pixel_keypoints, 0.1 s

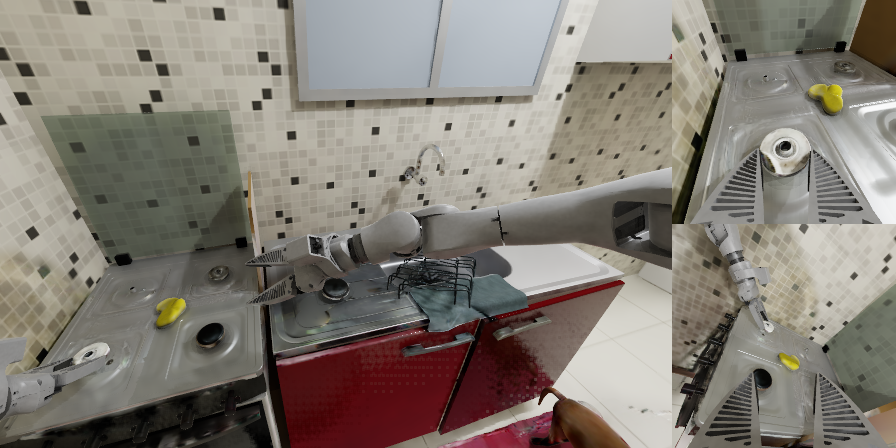R -180 128 592, -89 32 31, -17 -89 43, 76. L -571 313 611, -6 15 99, 100 -2 6, 62. Base. Camera 616, 0 -87 -50

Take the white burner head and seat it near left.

R465565500419622497417554502 L192742501263706500232709501 B500500500
